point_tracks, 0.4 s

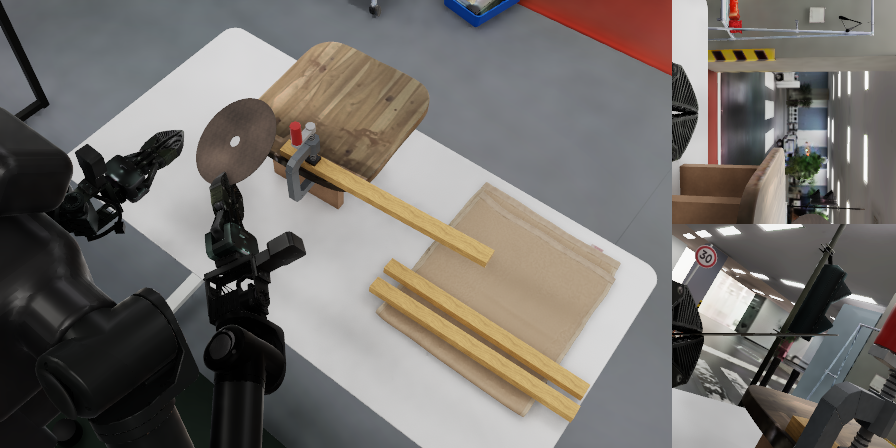R -200 -80 1269, -17 -85 50, 49 37 79, 2. L -318 -178 1441, 64 -65 41, 77 54 -36, 0. Camera 1270, -1 -54 -84
0: (230.6, 236.6, 1.209)
1: (220.4, 176.4, 1.260)
2: (228.0, 181.6, 1.278)
10: (134.2, 172.6, 1.392)
11: (182.5, 138.5, 1.438)
12: (175.8, 133.6, 1.445)

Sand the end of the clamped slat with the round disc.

0: (218.4, 192.9, 1.287)
1: (231.3, 137.3, 1.340)
2: (233.4, 143.9, 1.357)
